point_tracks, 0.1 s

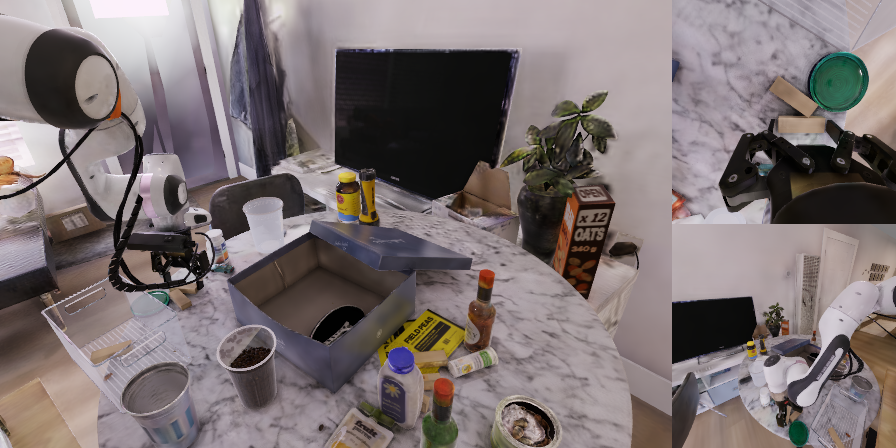R -394 166 955, 3 95 32, -98 -3 19, 88. Camera 578, -7 -88 -47
0: (177.0, 245.1, 0.917)
1: (203.8, 289.3, 0.944)
2: (166.4, 286.6, 0.965)

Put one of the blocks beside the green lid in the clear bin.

0: (176.8, 245.7, 0.917)
1: (203.2, 290.2, 0.943)
2: (166.6, 286.8, 0.967)
